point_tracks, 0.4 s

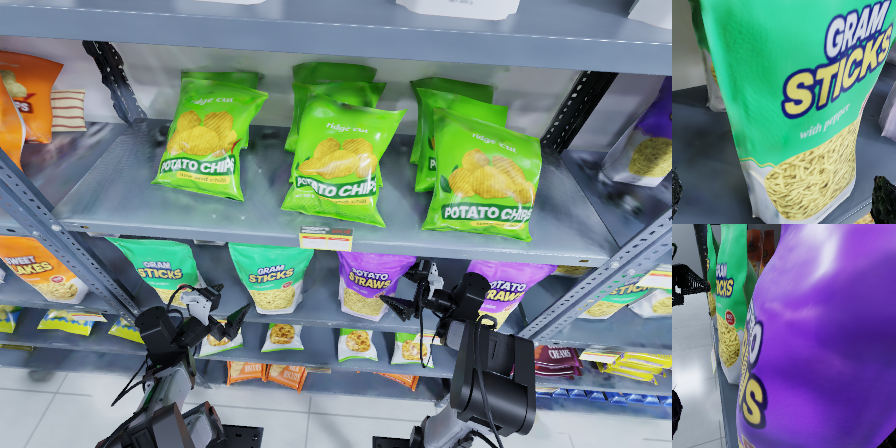R 134 145 783, -92 -30 26, 40 -66 64, 93. L -254 181 782, 54 -49 68, 83 43 -35, 93. Camera 865, 3 -66 -75
0: (439.2, 300.6, 0.752)
1: (383.5, 301.7, 0.746)
2: (396.8, 265.7, 0.819)
10: (190.8, 333.0, 0.700)
11: (249.5, 309.9, 0.762)
12: (216.6, 286.3, 0.801)

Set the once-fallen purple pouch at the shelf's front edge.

0: (438.8, 297.8, 0.755)
1: (383.3, 298.6, 0.748)
2: (396.5, 263.4, 0.822)
10: (190.8, 332.9, 0.700)
11: (249.5, 310.0, 0.762)
12: (216.4, 286.1, 0.802)
